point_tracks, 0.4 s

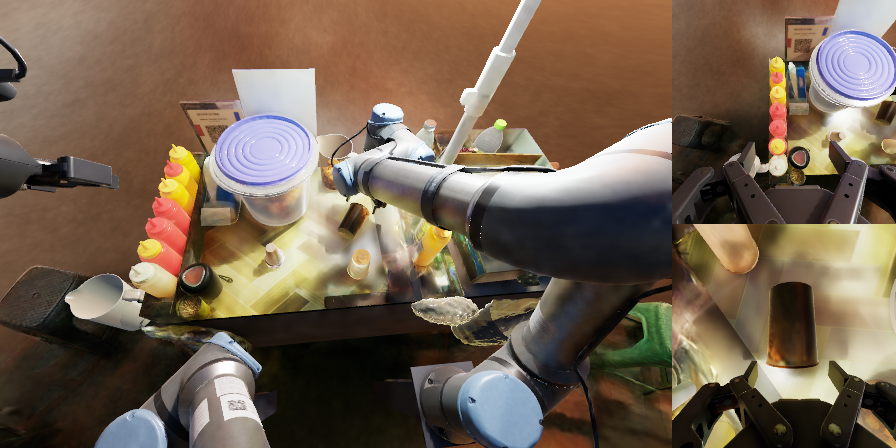R 80 -56 851, -13 66 74, -87 -43 23, 88. L -392 -62 416, -5 3 100, 100 -5 5, 88. Camera 752, 3 -51 -86
0: (369.2, 177.3, 0.761)
1: (375.9, 213.7, 0.838)
2: (346.0, 199.7, 0.863)
10: (-8.6, 165.9, 0.296)
11: (122.3, 183.0, 0.419)
12: (50.8, 186.1, 0.413)

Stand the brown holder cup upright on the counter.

0: (368.7, 179.7, 0.769)
1: (375.4, 215.7, 0.846)
2: (345.8, 201.7, 0.871)
